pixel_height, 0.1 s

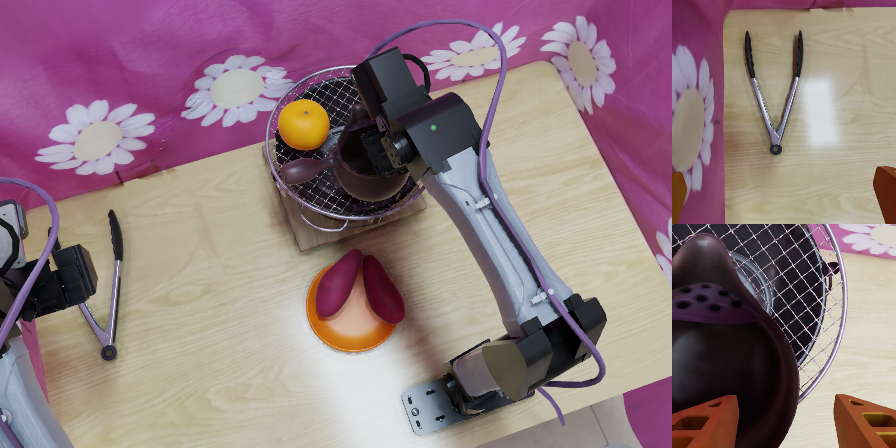R 93 811 431, 6 88 47, 91 -24 33, 45. L -360 778 228, -13 89 44, 95 -2 31, 93. Camera 1078, 0 93 36, 100 0 0

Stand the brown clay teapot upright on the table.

R404139255503497504501
